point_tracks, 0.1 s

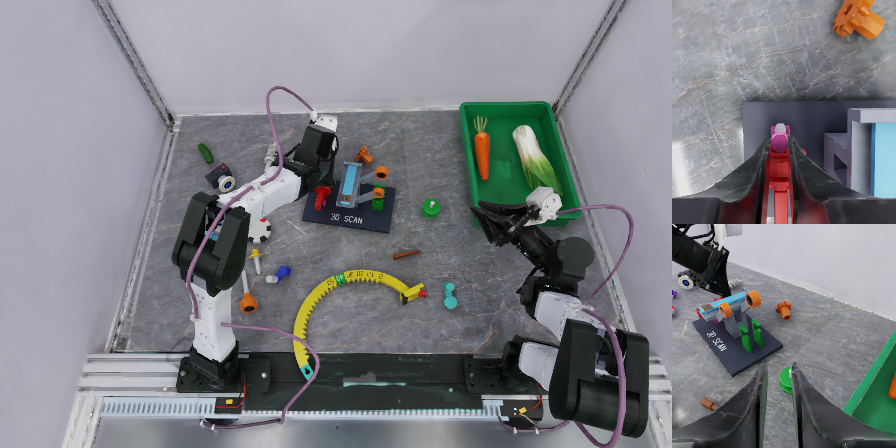R 293 -35 857, -64 -72 26, 76 -58 28, 17. L -31 -127 1055, 16 -30 94, 98 14 -13, 12. Camera 948, -4 -48 -88
0: (526.0, 250.2, 0.825)
1: (474.7, 211.8, 0.851)
2: (486.9, 201.4, 0.862)
10: (313.2, 183.1, 0.942)
11: (329.8, 173.9, 1.053)
12: (317.3, 172.3, 1.057)

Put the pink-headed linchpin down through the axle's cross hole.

0: (526.0, 250.1, 0.825)
1: (474.8, 211.6, 0.852)
2: (487.0, 201.3, 0.862)
10: (313.2, 183.1, 0.942)
11: (332.4, 174.2, 1.052)
12: (314.7, 171.9, 1.058)
